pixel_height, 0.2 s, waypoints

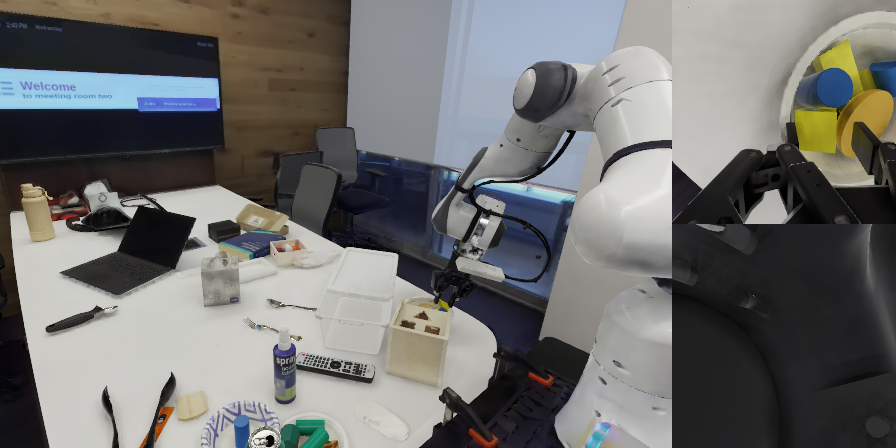R 347 589 986, -27 96 -2, -96 -27 -7, 45. Camera 669, 1 33 94, 100 -3 0

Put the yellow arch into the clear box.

R443303074500498498499
